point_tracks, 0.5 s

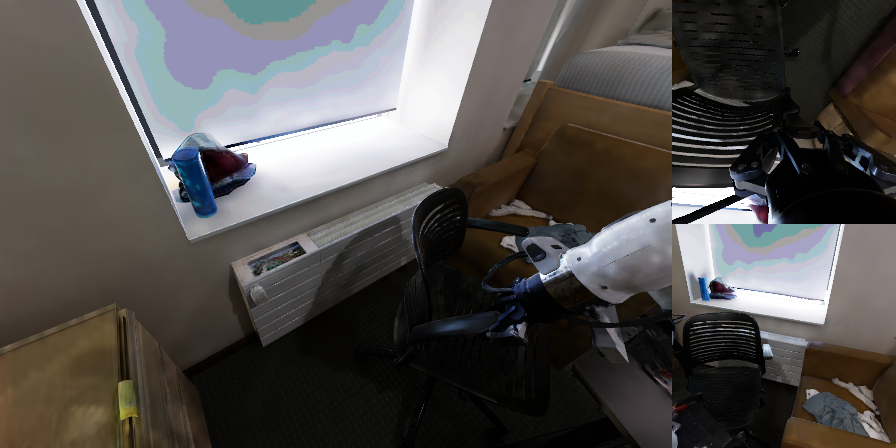R 309 206 552, -29 60 74, -52 55 -65, 53. Camera 570, 2 -76 -66
0: (536.5, 301.7, 0.463)
1: (489.4, 310.8, 0.576)
2: (484.0, 339.1, 0.528)

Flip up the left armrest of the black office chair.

0: (514.1, 263.1, 0.447)
1: (465.1, 284.3, 0.548)
2: (461.4, 295.5, 0.528)
